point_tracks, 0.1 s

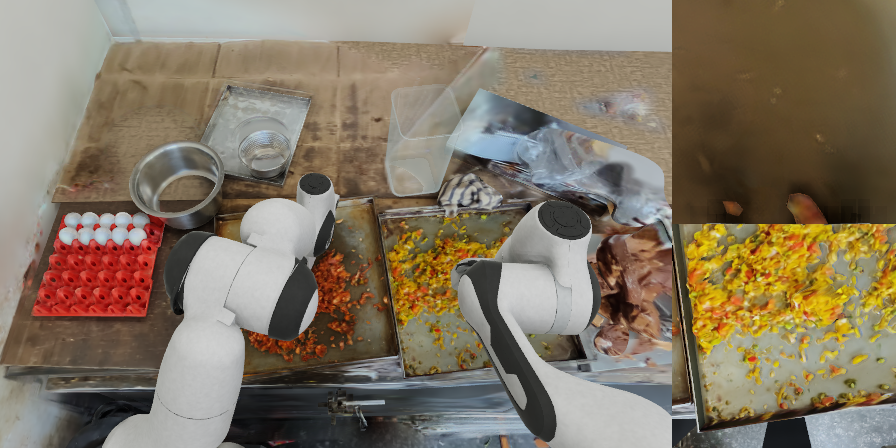R 306 125 890, 0 47 88, 100 4 -1, 78. L -49 52 1276, -1 50 87, 32 -82 48, 29. Camera 1164, -1 -48 -88
0: (522.0, 265.8, 0.784)
1: (473.4, 289.7, 0.891)
2: (525.8, 291.7, 0.889)
10: (316.7, 221.0, 1.172)
11: (320.8, 235.8, 1.288)
12: (314.5, 251.3, 1.264)

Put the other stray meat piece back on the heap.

0: (522.0, 265.8, 0.784)
1: (473.3, 289.7, 0.891)
2: (525.8, 291.7, 0.889)
10: (316.2, 220.6, 1.180)
11: (321.3, 234.4, 1.297)
12: (314.8, 249.8, 1.275)
